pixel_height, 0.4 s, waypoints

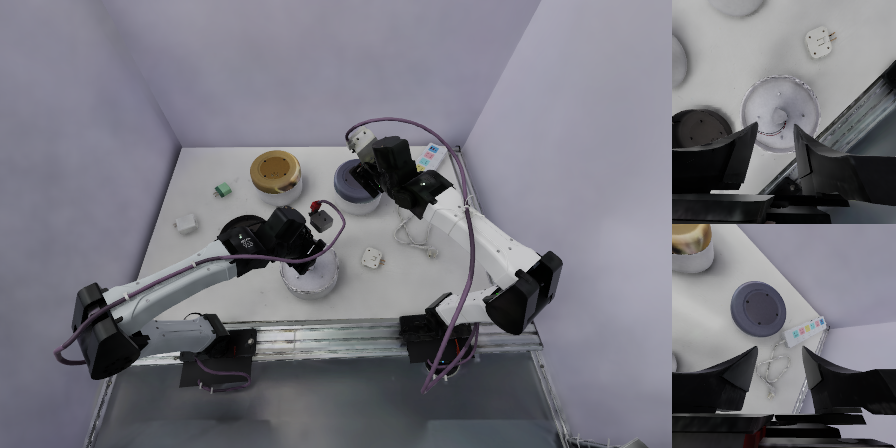R 128 583 512, -18 51 84, 71 -52 47, 71. L -70 703 321, 47 77 43, 67 0 -74, 58. Camera 857, 1 86 51, 100 -2 0

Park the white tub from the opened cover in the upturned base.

R380171274500500500499 L308263102500449500500
